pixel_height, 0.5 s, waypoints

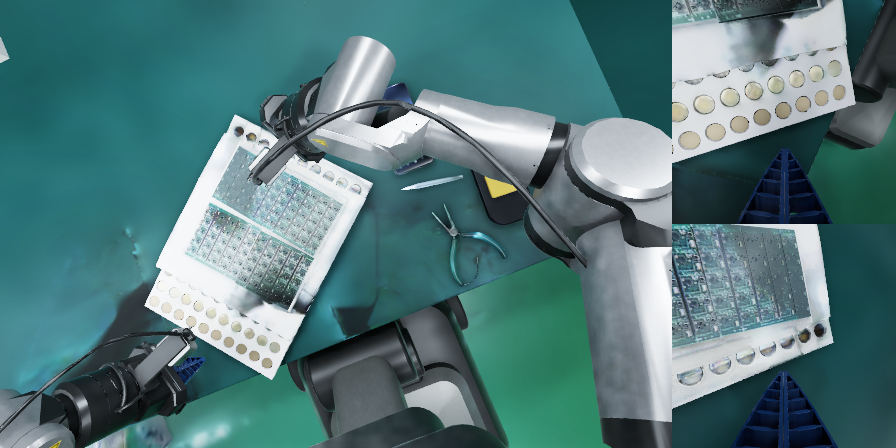R -155 673 164, -49 87 6, -68 -43 59, 0. L -306 670 -247, 35 94 2, 72 -26 -65, 0. Camera 741, -8 100 1, 100 8 0

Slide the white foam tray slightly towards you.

R282138074499503498500 L193360076502505502500
